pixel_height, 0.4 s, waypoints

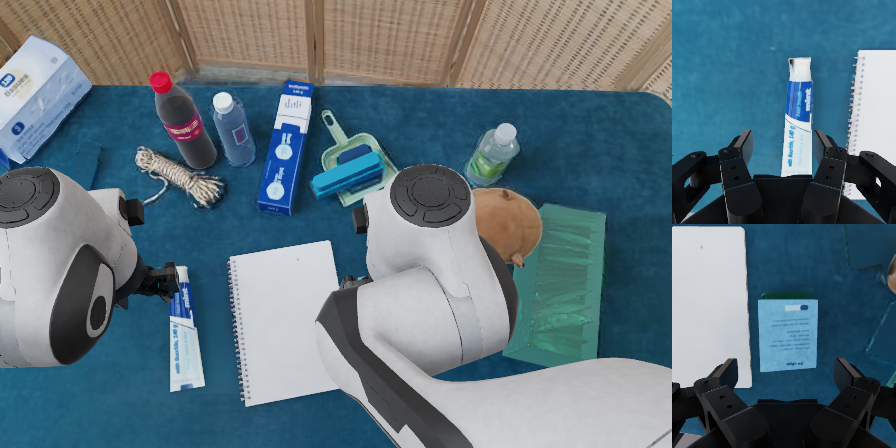R 85 710 206, 0 100 1, 98 0 19, 85. L -275 723 208, 0 100 1, 98 0 18, 55. Camera 855, 1 91 41, 100 -1 0

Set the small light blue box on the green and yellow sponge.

R391299153500500500500 L144297131500500500501
